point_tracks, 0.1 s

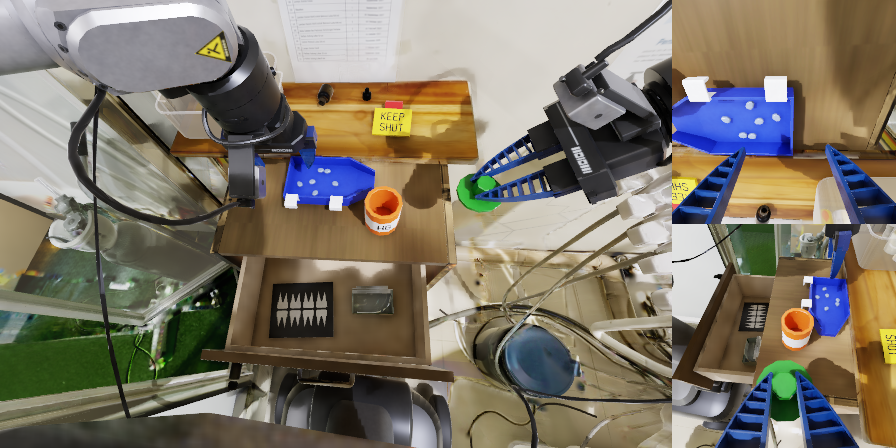R 195 -49 370, -71 33 63, -6 -91 41, 22. L -90 -109 495, 13 27 95, -99 -2 14, 79. Camera 444, -9 -40 -91
0: (605.1, 139.0, 0.295)
1: (489.9, 200.6, 0.362)
2: (481.2, 173.1, 0.379)
10: (257.3, 118.6, 0.381)
11: (257.2, 161.8, 0.502)
12: (312.1, 161.1, 0.488)

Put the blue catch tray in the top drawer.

0: (605.3, 139.2, 0.295)
1: (487.7, 193.3, 0.366)
2: (483.5, 180.2, 0.374)
10: (254.9, 119.6, 0.381)
11: (253.9, 159.1, 0.503)
12: (309.2, 161.1, 0.491)
